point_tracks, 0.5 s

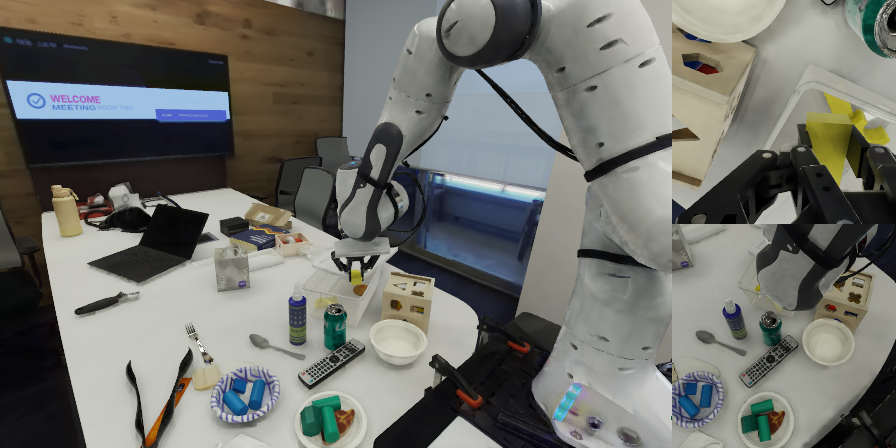R 58 152 945, 5 85 52, -100 7 -2, 31. Camera 637, 2 -94 -33
0: (355.1, 242.4, 0.882)
1: (364.7, 275.8, 0.945)
2: (347.3, 277.1, 0.945)

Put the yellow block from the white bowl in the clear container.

0: (339.6, 243.3, 0.911)
1: (347.1, 276.4, 0.972)
2: (340.6, 275.6, 0.978)
